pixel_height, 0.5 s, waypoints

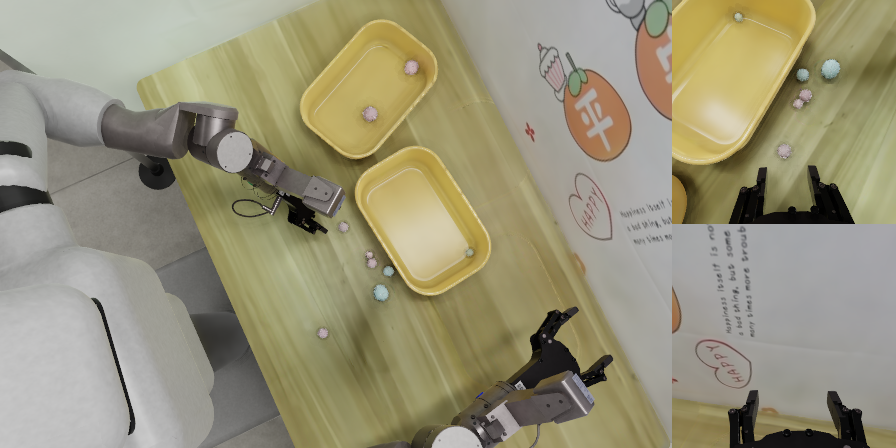R 344 837 -45, 80 27 54, 56 1 -83, 70. L -13 1041 153, 56 76 -31, -48 0 -88, 41. Camera 1097, 0 99 13, 100 0 0

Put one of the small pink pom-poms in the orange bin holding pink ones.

L341225019500500500501
